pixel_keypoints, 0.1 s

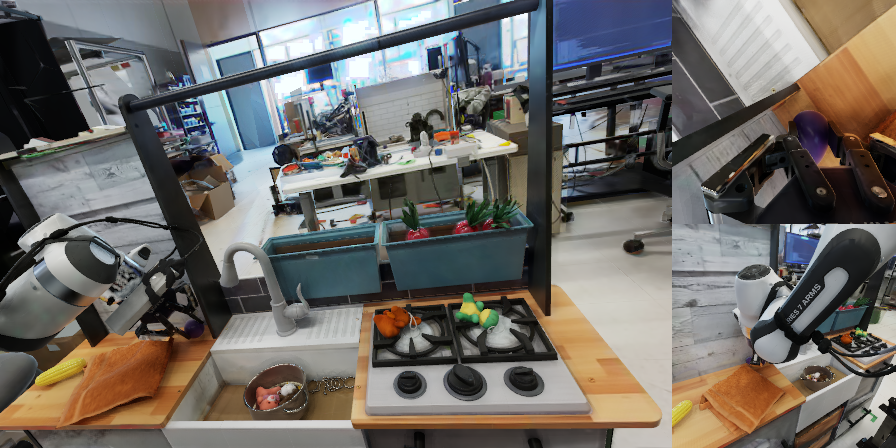R -323 232 733, 49 66 57, -57 74 -37, 36. Camera 443, -21 -91 -37

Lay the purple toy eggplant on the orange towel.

R299588458345634449338645465
